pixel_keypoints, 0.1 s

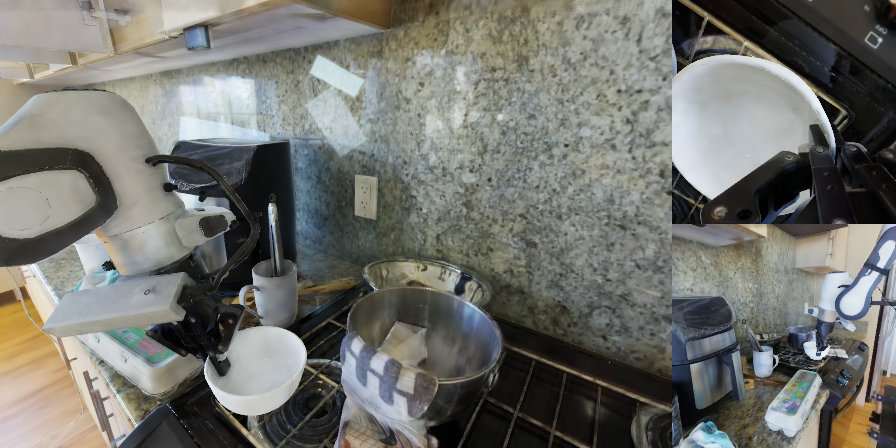R -156 189 434, 25 89 37, -96 19 21, 7. Camera 427, 0 -94 -33

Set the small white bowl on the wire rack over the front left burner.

R376616494422720501408724496
